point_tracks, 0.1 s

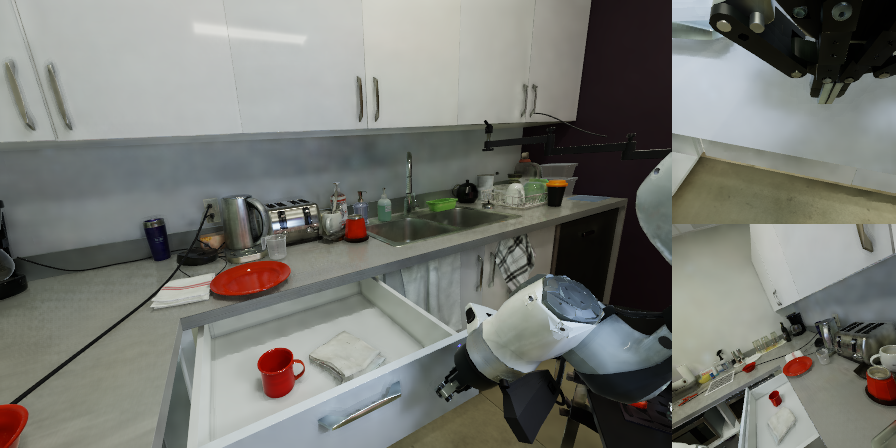R 219 346 555, -24 74 63, 80 -22 56, 1. Camera 380, -8 -97 -24
0: (474.2, 367.1, 0.480)
1: (438.5, 392.9, 0.550)
2: (444.3, 387.3, 0.561)

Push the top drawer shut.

0: (460.8, 360.9, 0.501)
1: (428.1, 386.7, 0.571)
2: (433.7, 381.7, 0.582)
